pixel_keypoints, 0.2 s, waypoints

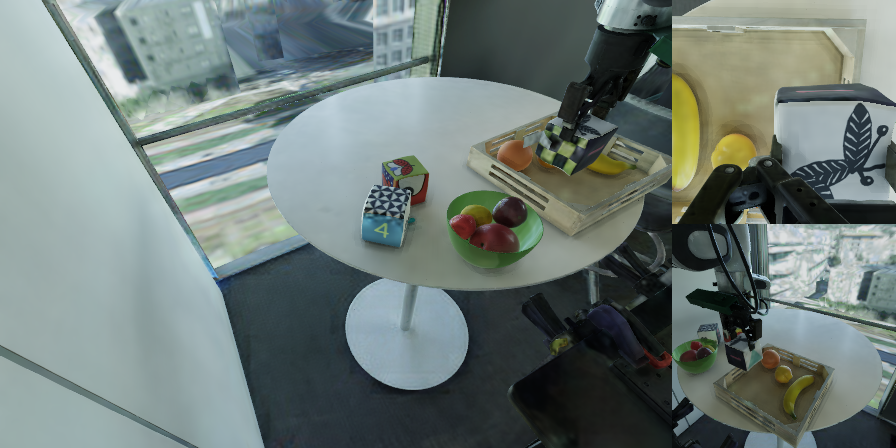R 438 -170 579, 10 70 70, -88 39 -26, 69. Camera 496, -9 -70 -71

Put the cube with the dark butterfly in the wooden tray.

R771300587749387565731398585
